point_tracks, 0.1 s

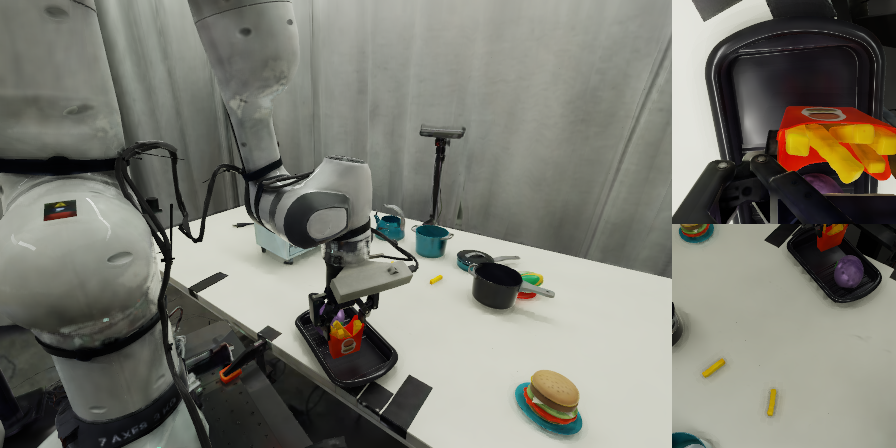R 18 214 621, 1 93 37, -91 16 -38, 73. Camera 513, -1 -93 -37
0: (344.9, 278.9, 0.577)
1: (365.0, 324.1, 0.639)
2: (323.4, 337.3, 0.604)

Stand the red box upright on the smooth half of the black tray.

0: (347.9, 278.0, 0.578)
1: (359.0, 325.7, 0.633)
2: (335.6, 333.4, 0.612)
